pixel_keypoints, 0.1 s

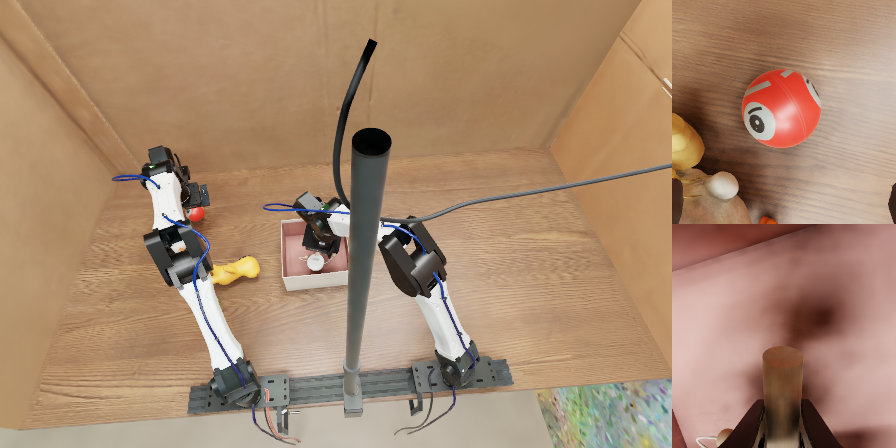R -49 70 1073, -15 38 92, 97 22 6, 15. L -445 -55 1100, -12 26 96, 96 -21 18, 93. Camera 988, -2 -55 -83

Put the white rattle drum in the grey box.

R488525524480543522487545521 L343453500
